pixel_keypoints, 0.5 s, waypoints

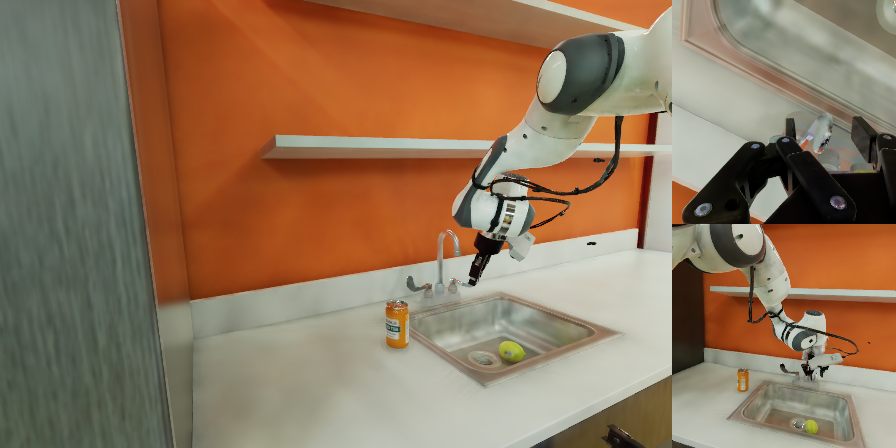R 434 168 1014, -7 85 52, -62 37 -69, 51. Camera 522, -4 -99 -13

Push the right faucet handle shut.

R652527563642563557642580559
